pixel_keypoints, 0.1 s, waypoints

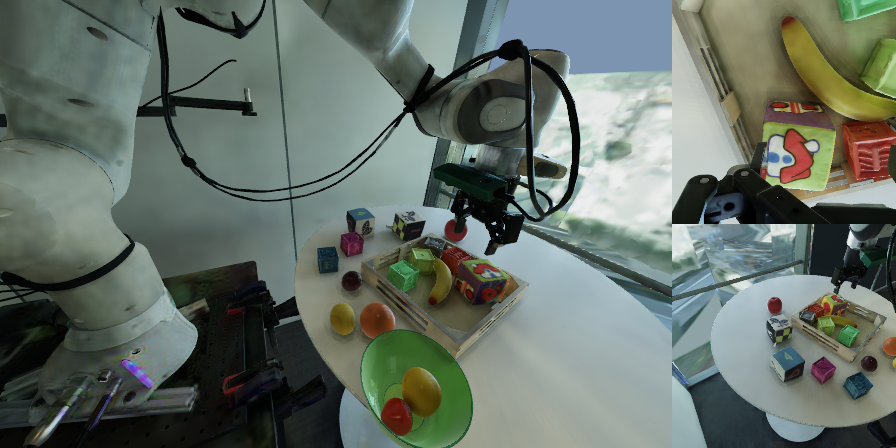R 313 43 506, 0 87 50, -26 -48 84, 88. Camera 427, 2 -88 -48

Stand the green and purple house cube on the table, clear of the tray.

R665461509667556497627514511
